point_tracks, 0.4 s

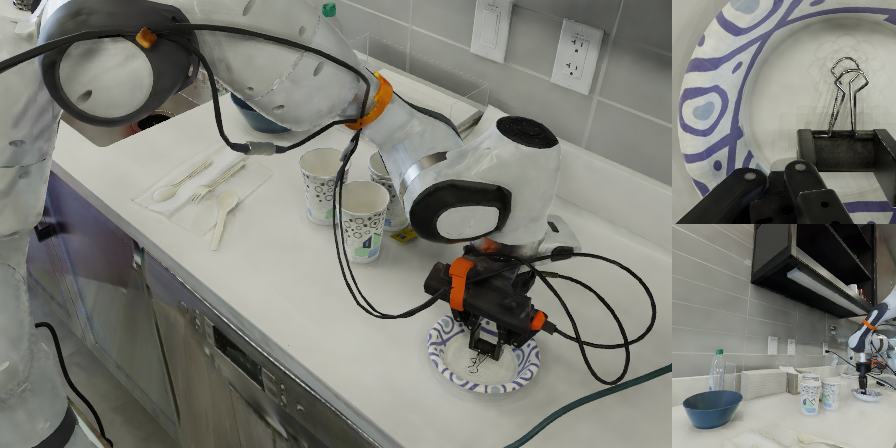R 209 168 990, 0 79 61, -83 -34 44, 34. Camera 782, -1 -78 -63
0: (498.7, 281.5, 0.916)
1: (505.1, 353.5, 0.978)
2: (469.2, 337.5, 1.002)

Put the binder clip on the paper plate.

0: (499.3, 283.9, 0.921)
1: (494.1, 349.1, 0.992)
2: (480.7, 343.3, 1.000)
